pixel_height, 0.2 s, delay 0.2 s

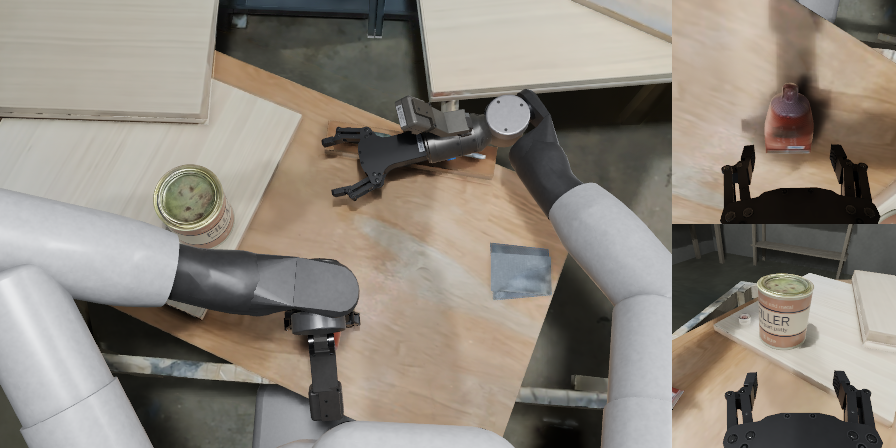R -3 913 373, -96 21 -17, -19 -8 98, 72. L -20 985 149, 1 100 4, -100 1 -6, 71. Camera 1044, 0 96 30, 100 0 0

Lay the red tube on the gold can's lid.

R334167132500500500501 L324328023499502501501
